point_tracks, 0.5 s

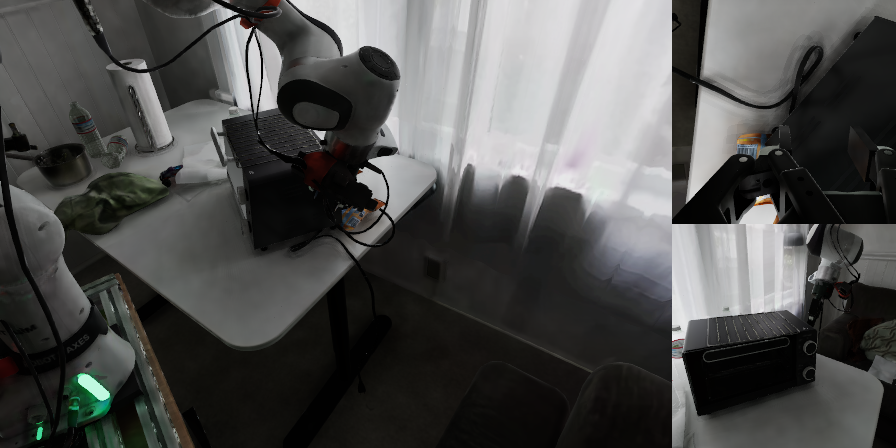R -24 -48 847, -25 53 81, -87 -49 5, 47. Camera 646, -7 -78 -62
0: (339.4, 164.3, 0.750)
1: (338.5, 208.9, 0.845)
2: (311.2, 193.3, 0.849)

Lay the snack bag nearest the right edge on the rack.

0: (390.2, 183.3, 0.792)
1: (373.1, 215.3, 0.898)
2: (354.7, 191.8, 0.898)
